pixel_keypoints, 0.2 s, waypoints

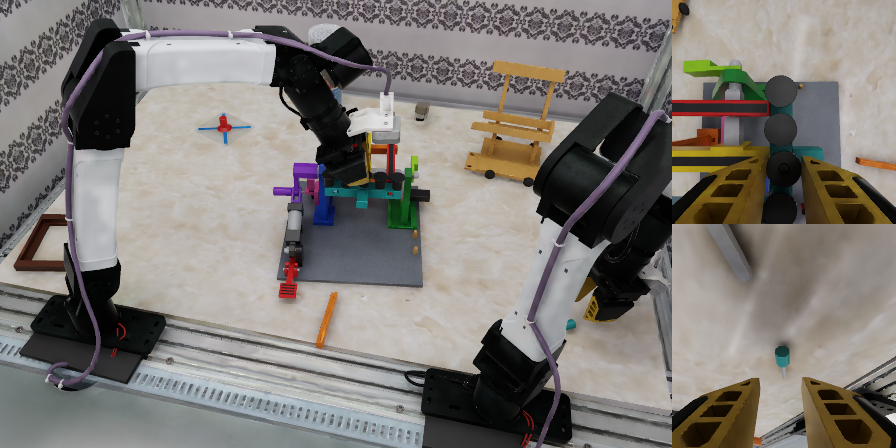R 376 125 871, -24 74 63, 26 67 -69, 29. L 44 -82 931, 50 65 58, -9 70 -71, 23. Camera 755, -1 -71 -70

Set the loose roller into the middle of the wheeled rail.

R791539500 L488341503525430512526418495
